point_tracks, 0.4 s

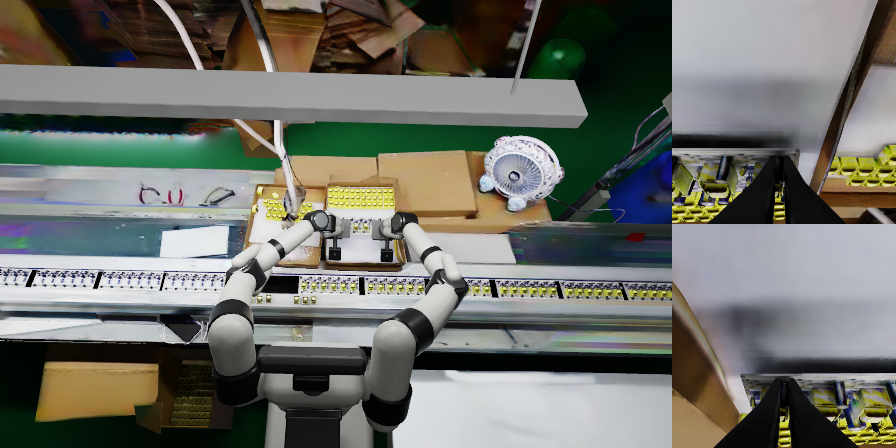R 171 33 1412, -2 15 99, -100 -2 -1, 6. L -4 28 1409, -2 15 99, -100 -3 -1, 5. Camera 1288, 2 -48 -88
0: (388.1, 228.6, 1.293)
1: (386.6, 233.3, 1.412)
2: (379.6, 233.1, 1.412)
10: (335.6, 227.1, 1.290)
11: (331.5, 231.5, 1.409)
12: (338.5, 231.7, 1.409)

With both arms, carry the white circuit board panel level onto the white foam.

0: (386.9, 228.1, 1.304)
1: (384.7, 232.6, 1.423)
2: (379.3, 232.5, 1.423)
10: (336.0, 226.6, 1.300)
11: (332.5, 231.1, 1.418)
12: (338.0, 231.3, 1.419)
